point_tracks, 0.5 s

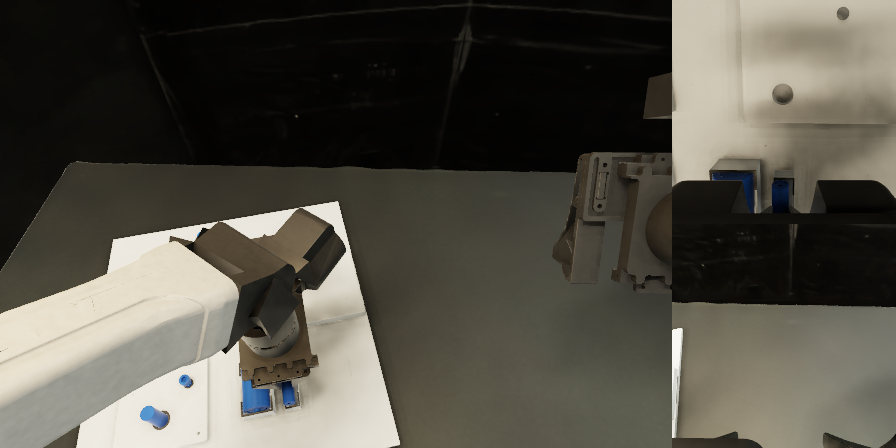R 249 29 369, 6 -18 98, 100 1 -6, 73. L -62 194 483, -2 46 89, 98 -16 10, 12. Camera 539, -3 -60 -80
0: (716.4, 304.4, 0.251)
1: (551.2, 254.2, 0.371)
2: (654.4, 256.0, 0.366)
10: (274.1, 369.2, 0.377)
11: (298.7, 379.8, 0.485)
12: (272.9, 385.0, 0.482)

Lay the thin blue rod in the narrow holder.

0: (716.2, 304.3, 0.251)
1: (550.8, 254.4, 0.371)
2: (653.9, 256.2, 0.366)
10: (273.0, 369.2, 0.373)
11: (296.2, 379.1, 0.481)
12: (279.9, 382.5, 0.480)
